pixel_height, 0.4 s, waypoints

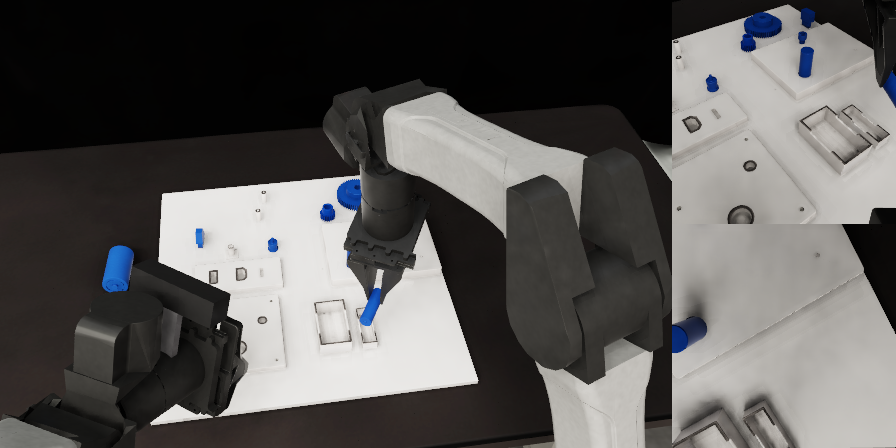R 50 623 498, 6 99 15, 93 -1 -36, 12. L -115 633 406, 44 46 77, 88 -3 -48, 32. Camera 706, 0 71 70, 100 0 0

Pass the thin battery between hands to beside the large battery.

R349290118504535498488 L266359111509518495499
